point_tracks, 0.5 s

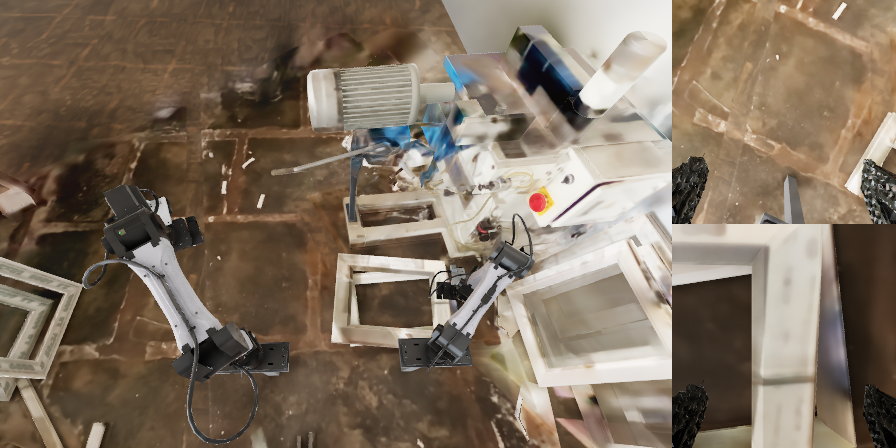R 464 277 1248, -1 19 98, 100 7 0, 93. L -393 43 746, -21 11 97, 90 -37 24, 94. Camera 1375, 2 -51 -86
0: (460.6, 291.9, 1.131)
1: (434.8, 290.2, 1.248)
2: (462.3, 292.2, 1.248)
10: (158.8, 238.5, 0.629)
11: (199.6, 233.0, 0.759)
12: (152.1, 250.6, 0.732)

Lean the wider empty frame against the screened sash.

0: (455.5, 301.0, 1.174)
1: (430.9, 298.7, 1.292)
2: (457.6, 300.6, 1.292)
10: (158.8, 238.4, 0.629)
11: (199.7, 232.9, 0.759)
12: (152.2, 250.5, 0.733)
